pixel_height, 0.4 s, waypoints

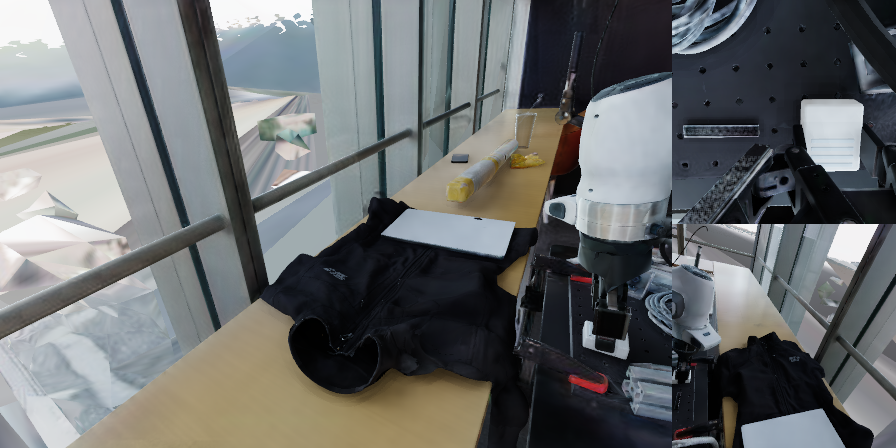R 360 380 370, 10 99 -8, -56 -1 -83, 42. Camera 418, -4 41 91, 100 9 0

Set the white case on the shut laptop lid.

R598284103500500499459
